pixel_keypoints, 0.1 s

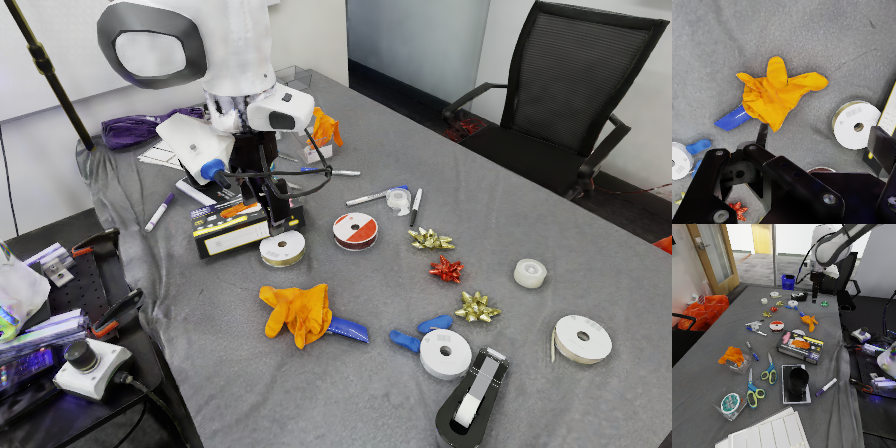R -116 -9 618, 1 76 65, -57 -53 62, 88. Camera 624, -6 -74 -68

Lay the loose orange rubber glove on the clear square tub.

R429443527457563527426505525
